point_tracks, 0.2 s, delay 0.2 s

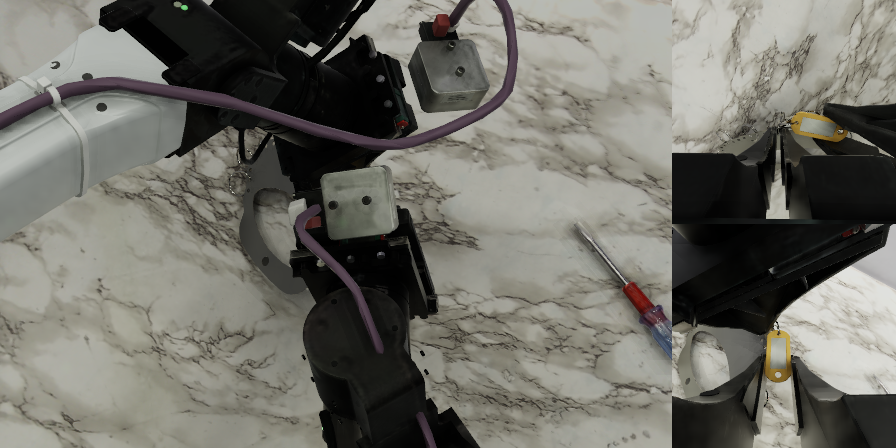R 31 -5 697, 2 -82 57, 97 -13 -22, 20. L 17 -46 713, 58 20 79, 24 89 -39, 2. Camera 755, 0 -38 -92
0: (377.4, 358.2, 0.629)
1: (351.2, 221.2, 0.701)
2: (402.0, 214.5, 0.692)
10: (259.6, 122.5, 0.617)
11: (360.3, 178.1, 0.708)
12: (353.4, 153.9, 0.717)

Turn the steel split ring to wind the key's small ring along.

0: (383.4, 361.2, 0.623)
1: (359.9, 228.3, 0.699)
2: (385.3, 224.8, 0.697)
10: (270.6, 121.5, 0.624)
11: (368.7, 173.9, 0.716)
12: (363.0, 151.9, 0.723)
